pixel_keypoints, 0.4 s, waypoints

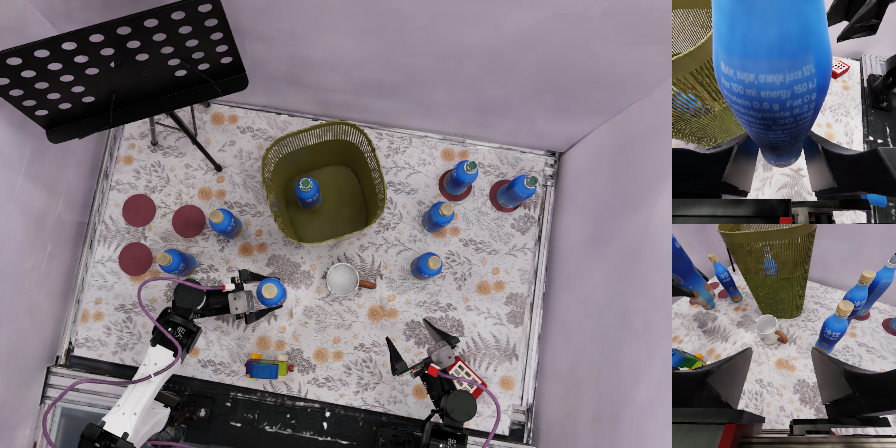R 153 229 1283, -43 -85 29, 90 -41 15, 86. L -130 149 1304, 98 -13 18, 15 98 -13, 52. Camera 1547, 0 -14 -99

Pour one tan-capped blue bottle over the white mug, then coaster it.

R649679510614597513666590500 L333590460389559478382539473
